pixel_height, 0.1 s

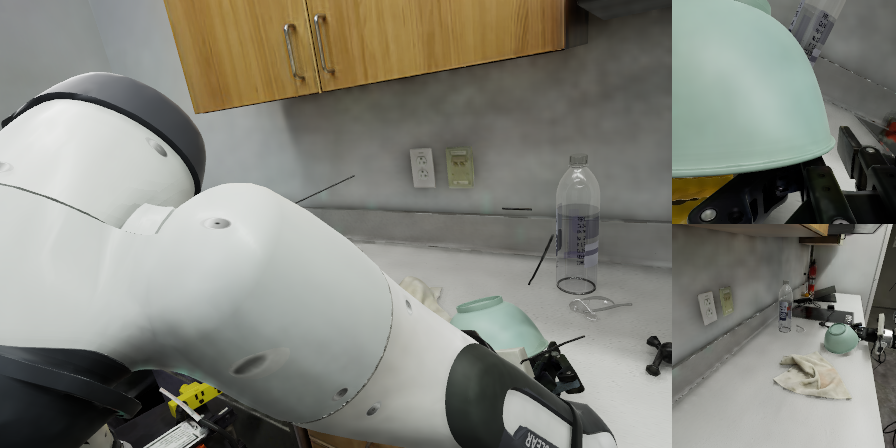R 251 439 522, 63 1 78, 70 -43 -57, 21. Camera 506, -6 32 94, 98 17 0

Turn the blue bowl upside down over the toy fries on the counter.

R548364057507493527501
